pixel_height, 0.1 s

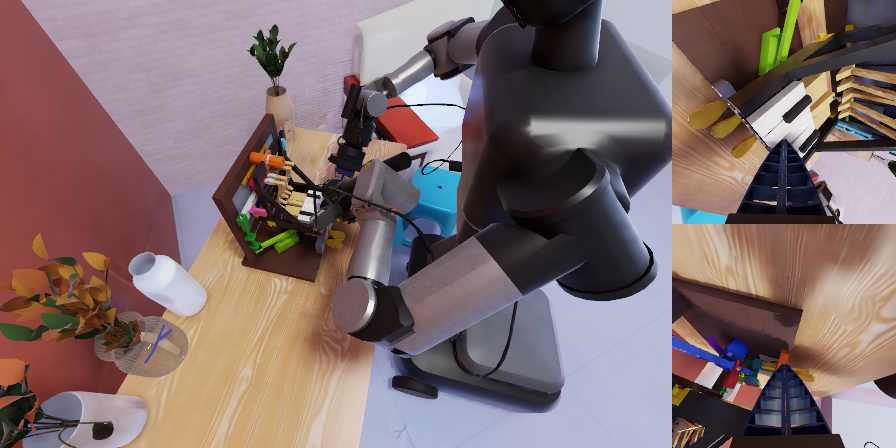R 0 708 617, -32 82 -48, 95 29 -14, 0. L -39 630 491, -52 76 40, -59 -65 47, 0. Camera 796, -1 83 56, 100 1 0

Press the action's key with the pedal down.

R338191088500500500500 L325208162499499499500
